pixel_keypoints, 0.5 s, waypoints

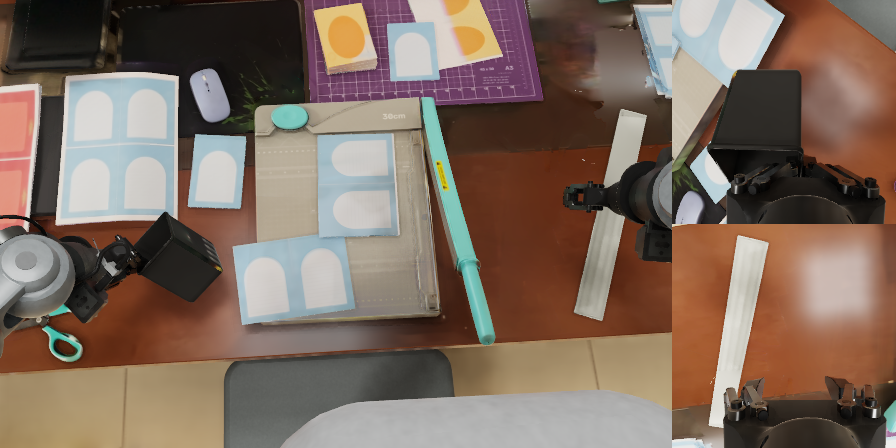R 391 -37 970, 1 -2 100, -100 -6 1, 71. L -309 62 1012, 20 1 98, -68 72 13, 4. Camera 1088, 0 -31 -95

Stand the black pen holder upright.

R812472526806487520752470525 L274568496308559498316550498
